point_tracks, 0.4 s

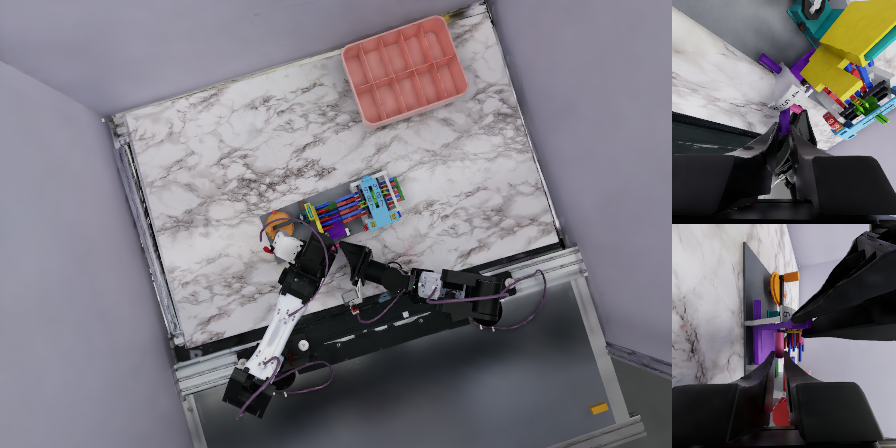R 17 65 1382, -92 -29 24, -14 -34 -93, 12. L -24 85 1342, 7 -27 96, 42 -87 -27, 14. Camera 1462, 0 -5 -100
0: (384.3, 261.8, 1.353)
1: (343.2, 249.8, 1.397)
2: (341.7, 246.3, 1.367)
10: (322.4, 272.4, 1.227)
11: (329.5, 250.6, 1.338)
12: (324.2, 261.5, 1.347)

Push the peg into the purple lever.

0: (382.3, 262.7, 1.353)
1: (340.8, 250.3, 1.390)
2: (339.9, 248.2, 1.372)
10: (322.4, 272.4, 1.227)
11: (328.4, 252.8, 1.339)
12: (325.3, 259.3, 1.345)
